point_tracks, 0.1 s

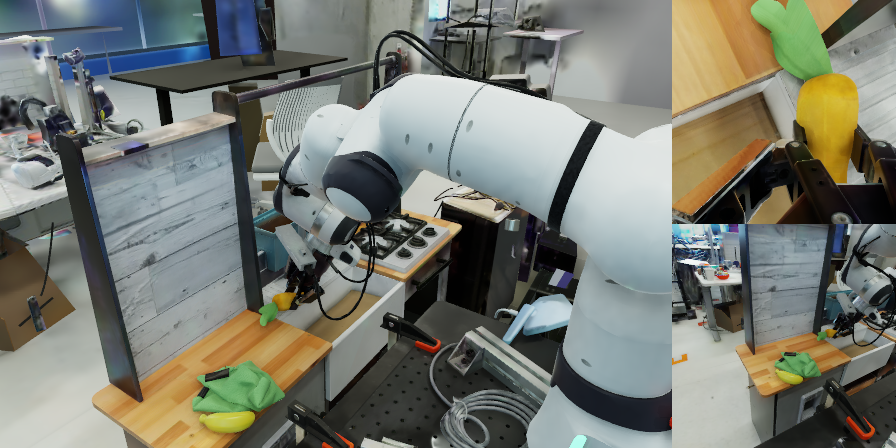R -109 183 1244, -47 80 37, -48 -58 65, 31. Camera 724, 0 -90 -44
0: (313.3, 261.6, 1.200)
1: (295.0, 307.6, 1.228)
2: (286.0, 293.1, 1.261)

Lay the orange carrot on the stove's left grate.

0: (312.8, 261.6, 1.199)
1: (292.1, 303.5, 1.236)
2: (288.5, 297.8, 1.249)
